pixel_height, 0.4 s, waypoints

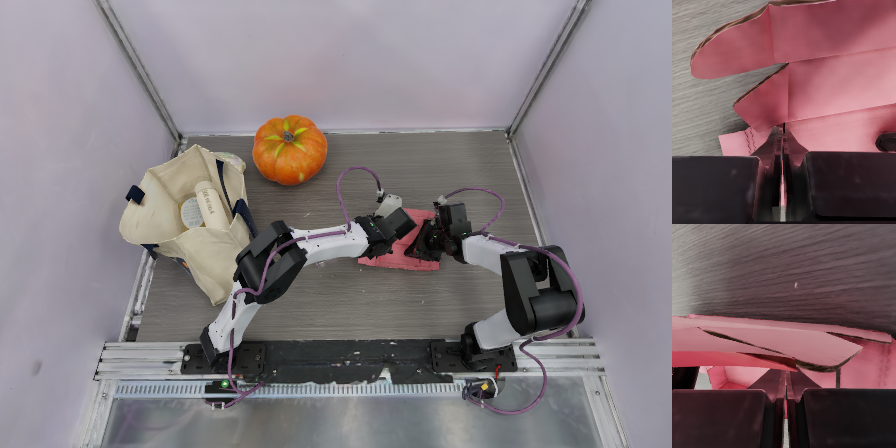R 189 940 453, -42 79 46, 83 53 -16, 0. L 100 928 479, 12 77 63, 97 4 -23, 1. Camera 962, -2 87 50, 100 2 0

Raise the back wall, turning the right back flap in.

R414255008491500493500 L382240026519500493499
